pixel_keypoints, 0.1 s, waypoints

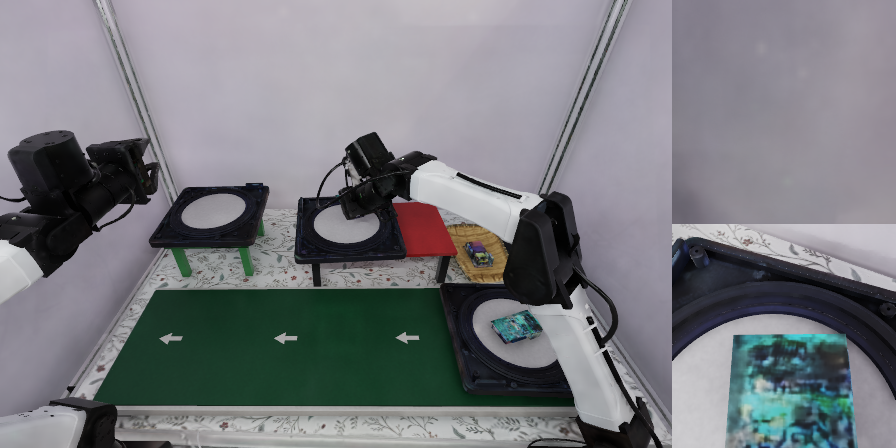R 44 -43 815, -26 16 95, 92 -25 29, 49. L -339 -126 615, 9 -59 80, -2 -81 -59, 41. Camera 667, -2 -80 -60

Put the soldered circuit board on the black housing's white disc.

R532472516504493515526484512 L270445499308374502319417497
